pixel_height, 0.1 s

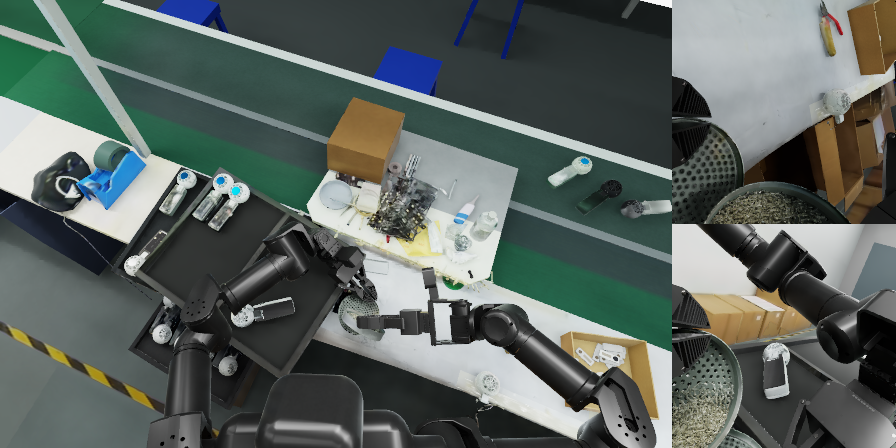R 63 991 236, -96 28 5, 28 90 34, 4. L 99 1119 335, 63 58 -52, -64 1 -77, 4. Camera 1228, 0 89 45, 100 0 0

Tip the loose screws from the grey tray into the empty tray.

R357316236488503511496 L374298113500499500496
